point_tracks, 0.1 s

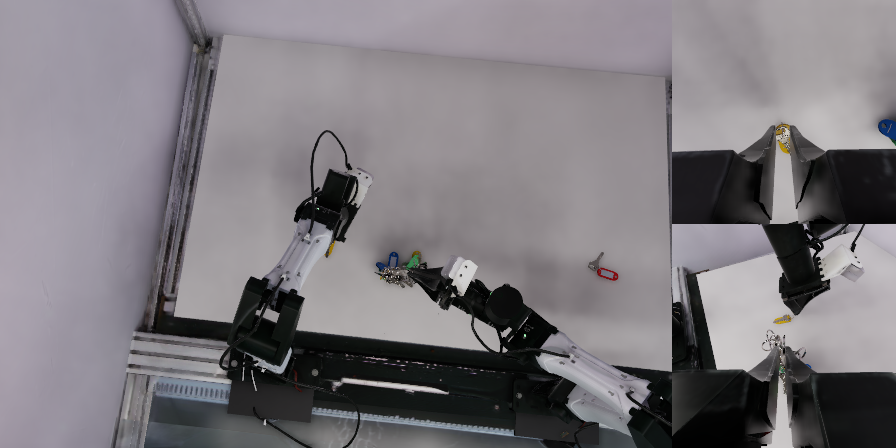R 156 94 1178, -85 -46 24, 51 -84 21, 1. L 0 3 1359, 21 -9 97, 86 50 -14, 11. Camera 1369, 0 -23 -97
0: (472.8, 303.2, 1.149)
1: (413.9, 277.4, 1.176)
2: (419.2, 268.1, 1.180)
10: (323.8, 230.5, 1.242)
11: (342.0, 228.6, 1.357)
12: (330.3, 221.7, 1.361)

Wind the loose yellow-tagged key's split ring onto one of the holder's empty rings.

0: (472.7, 303.2, 1.149)
1: (414.0, 277.1, 1.176)
2: (418.9, 268.3, 1.180)
10: (326.1, 228.2, 1.246)
11: (338.9, 233.8, 1.363)
12: (327.2, 227.5, 1.367)
